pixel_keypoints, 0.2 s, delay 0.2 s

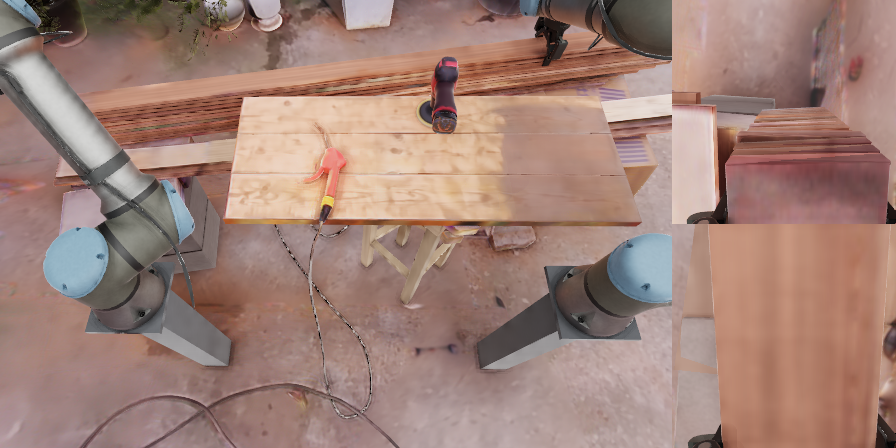R 629 -520 1293, 2 45 89, 14 88 -45, 78. L -799 -324 1234, 2 45 89, -15 -88 45, 78. Camera 1595, -2 -45 -89

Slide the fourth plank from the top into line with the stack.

R725185479700220483713257479 L197280478228306482222348478
